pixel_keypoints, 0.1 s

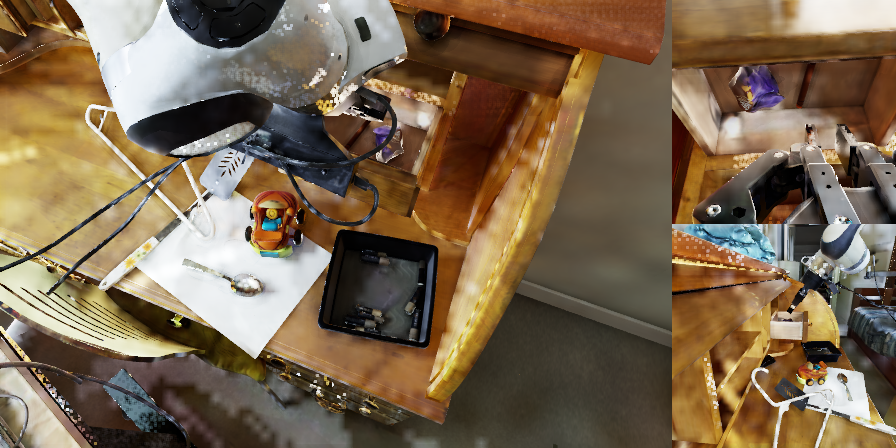R 17 -160 573, 24 -8 97, -90 -39 19, 14. Camera 700, -1 -46 -89

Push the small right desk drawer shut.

R455320429499355444470342446
